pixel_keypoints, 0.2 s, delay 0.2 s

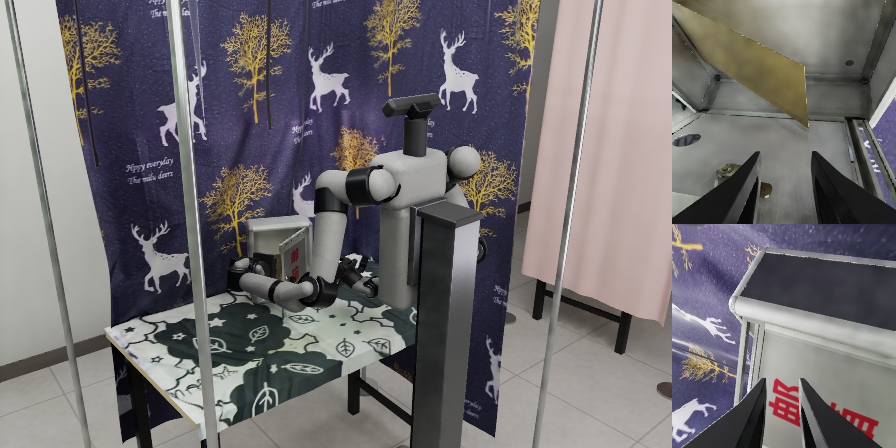R -28 114 1959, -74 -58 34, -30 74 60, 20. L -197 129 1882, 31 -12 94, 10 -98 -16, 32. Camera 959, 0 -94 -34

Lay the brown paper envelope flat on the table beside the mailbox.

R519584500493547502490556498 L423564521436537521437567521
